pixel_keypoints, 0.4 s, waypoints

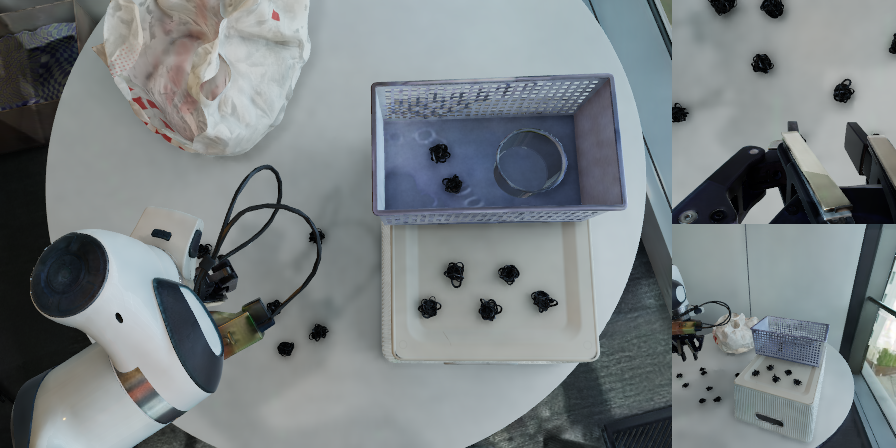R -177 105 797, 11 19 98, -87 49 0, 40. Camera 933, -7 -19 -98

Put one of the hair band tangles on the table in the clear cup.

R346532633386536616356566613
